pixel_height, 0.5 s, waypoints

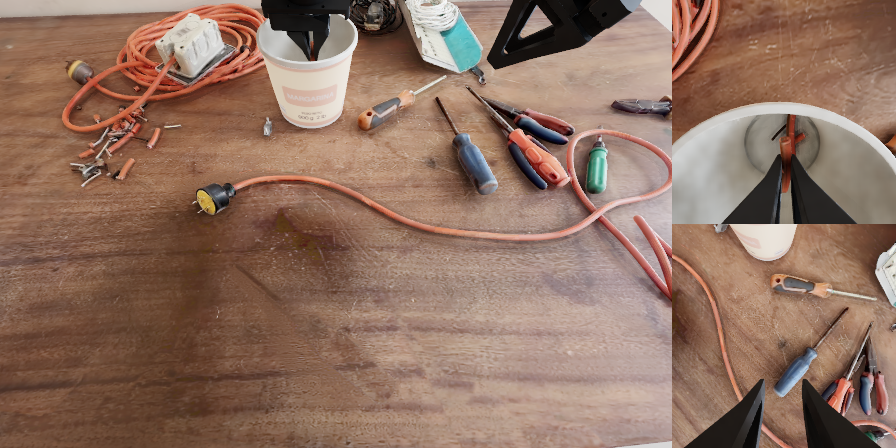R 164 161 284, -32 91 28, 66 0 75, 29. L -33 252 435, 0 97 25, 100 0 -2, 7. Base. Camera 340, 0 87 50, 100 0 0

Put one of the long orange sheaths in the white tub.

R509048179500500500502 L314061072501500500493 B500500500
